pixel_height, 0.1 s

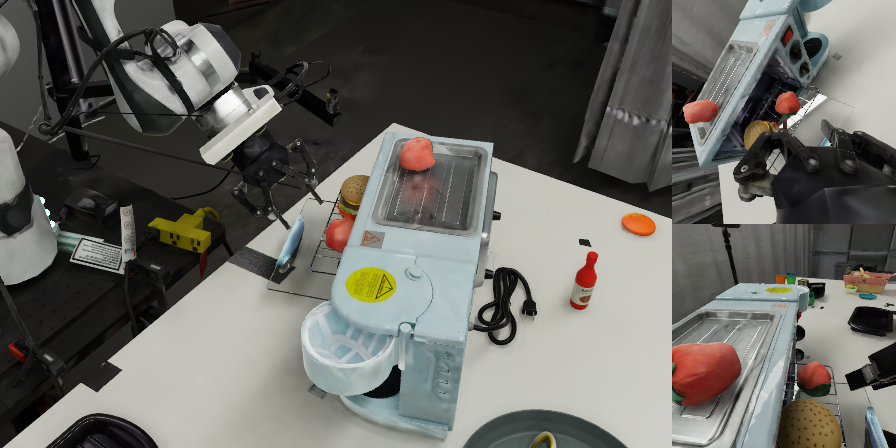R -58 722 916, 61 71 -36, -79 50 -36, 61. Camera 860, 0 63 78, 100 1 0

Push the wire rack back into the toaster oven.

R304210132525517464501
